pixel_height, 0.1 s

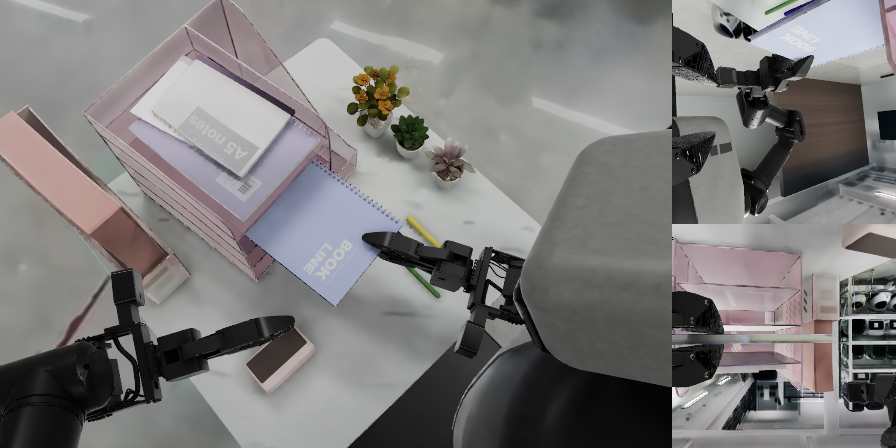R 54 797 302, -94 0 33, 0 -100 0, 9. L -65 694 143, 95 6 31, 10 -99 -10, 47. Camera 970, 0 92 38, 100 0 0

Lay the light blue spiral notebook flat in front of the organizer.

R401261175501498500491 L287324276500500500498
